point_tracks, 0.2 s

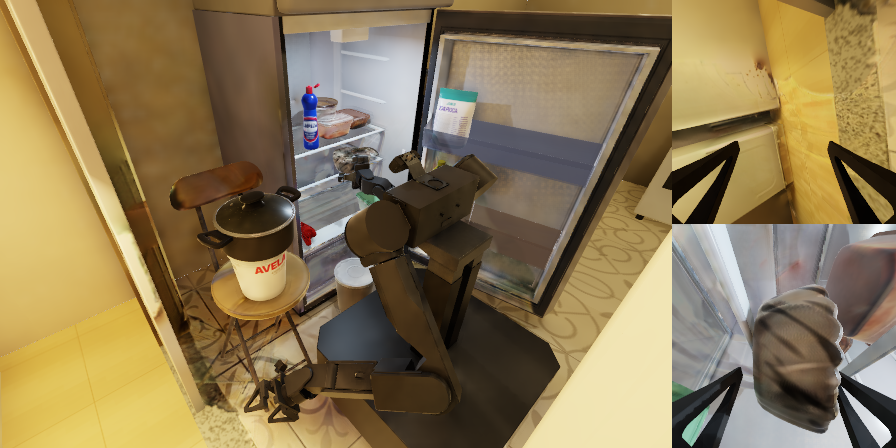R 85 -253 1503, -27 -55 79, -1 -82 -57, 99. L -201 503 904, -82 57 6, 48 62 62, 99. Camera 1224, 0 -83 -56
0: (364.4, 178.7, 1.409)
1: (354.9, 178.6, 1.537)
2: (355.6, 154.0, 1.469)
10: (297.0, 389.3, 0.896)
11: (273.4, 419.5, 0.941)
12: (245.8, 406.9, 0.867)

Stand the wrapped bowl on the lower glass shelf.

0: (367.4, 180.7, 1.377)
1: (357.1, 180.4, 1.506)
2: (358.2, 155.1, 1.436)
10: (297.0, 389.3, 0.896)
11: (273.5, 419.5, 0.941)
12: (245.7, 406.9, 0.867)
